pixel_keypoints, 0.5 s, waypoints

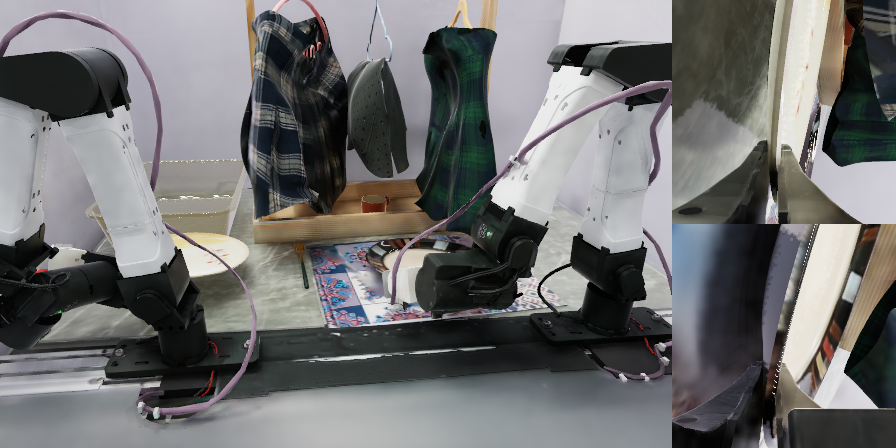R 195 102 795, -26 12 96, -13 -99 9, 9. L -287 82 756, 27 -7 96, 12 -99 -10, 7. Camera 439, 0 -92 -39

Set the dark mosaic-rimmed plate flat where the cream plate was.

R654586491614582496612564492 L265587466326558469325576468
